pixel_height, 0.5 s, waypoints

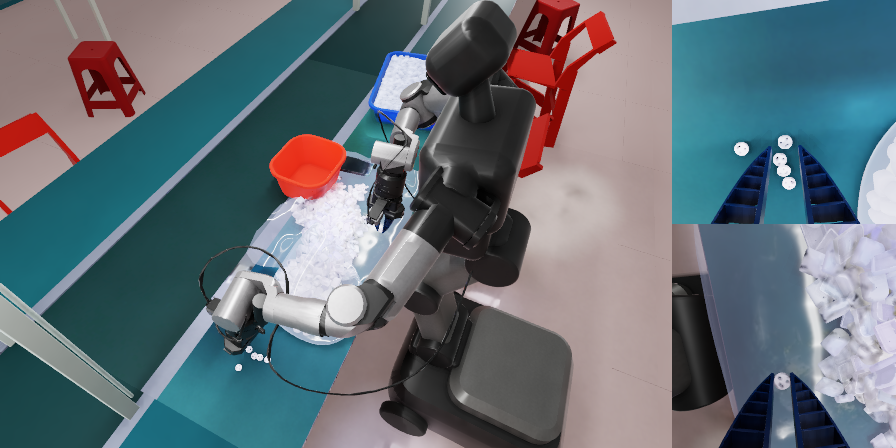R 148 1047 857, -7 99 -13, -85 0 52, 16. L -244 1058 462, -12 99 8, 51 0 86, 27. Camera 1097, 0 77 64, 100 0 0

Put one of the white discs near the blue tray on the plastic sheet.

R381232032502499500496 L246343040499500500501
